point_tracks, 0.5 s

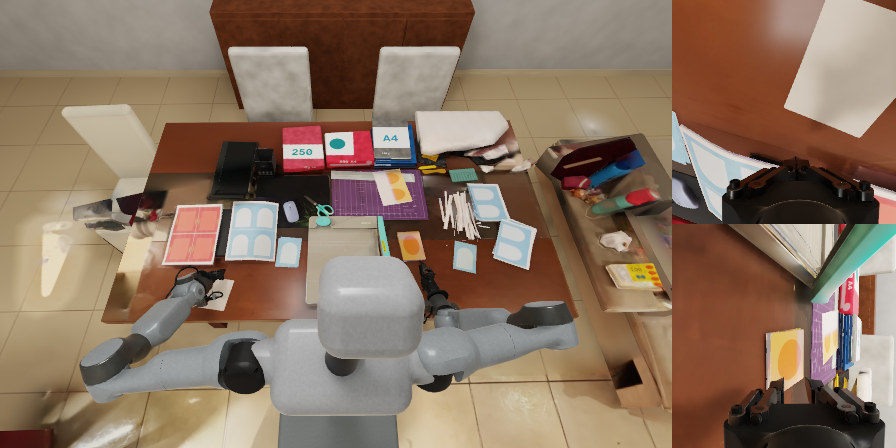R 352 170 1432, -12 -56 82, -6 -82 -57, 26. L -466 193 1436, 14 -12 98, -96 23 16, 0. Camera 1398, 0 -49 -87
0: (430.4, 285.1, 1.333)
1: (420.1, 268.9, 1.445)
2: (421.0, 260.6, 1.418)
10: (210.3, 278.0, 1.318)
11: (222.5, 270.6, 1.438)
12: (226.8, 269.7, 1.435)

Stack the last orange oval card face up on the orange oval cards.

0: (432.3, 283.5, 1.310)
1: (421.8, 267.1, 1.421)
2: (422.7, 258.5, 1.394)
10: (208.9, 279.1, 1.325)
11: (219.8, 271.8, 1.445)
12: (224.2, 270.6, 1.442)
